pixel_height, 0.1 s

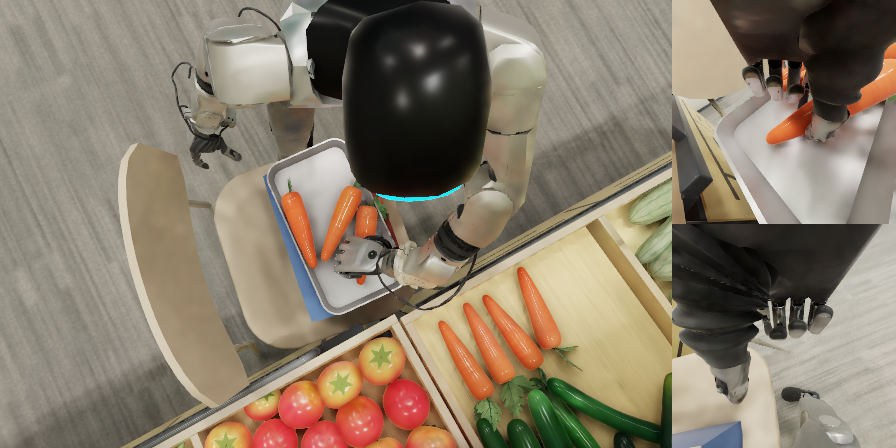R -233 1014 256, 57 78 -24, 82 -57 9, 72, tips -17 -65 142, -16 -158 135, 5 -90 98, 16 -93 90, 31 -98 80. L 46 948 42, 5 99 -14, -97 8 25, 26, tips -14 87 136, -15 126 132, -3 95 93, 11 100 86, 25 101 78. Camera 1159, 0 99 11, 100 0 0

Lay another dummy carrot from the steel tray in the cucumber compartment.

R224157146t500500500 L361263212497500502486t501502499i500498499m500500500
